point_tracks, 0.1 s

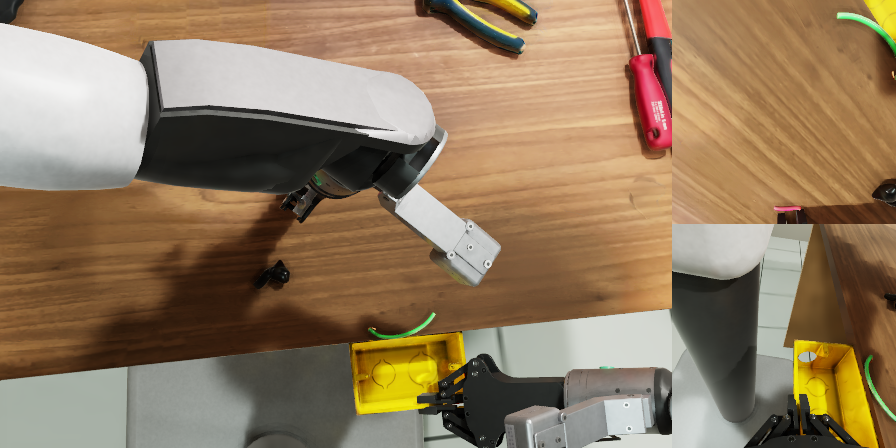R 91 176 848, -87 10 47, -10 -99 4, 2. L -29 -40 853, -22 6 97, -55 82 -18, 10. Camera 845, 7 -17 -98
0: (550.0, 402.5, 0.791)
1: (429.7, 414.7, 0.847)
2: (427.3, 392.1, 0.848)
10: (332.6, 167.7, 0.736)
11: (298.2, 195.8, 0.850)
12: (315.3, 170.9, 0.856)

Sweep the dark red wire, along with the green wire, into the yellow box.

0: (549.9, 402.5, 0.791)
1: (429.5, 413.6, 0.847)
2: (427.4, 393.1, 0.848)
10: (355.9, 187.3, 0.735)
11: (319.5, 210.3, 0.850)
12: (339.9, 188.0, 0.855)
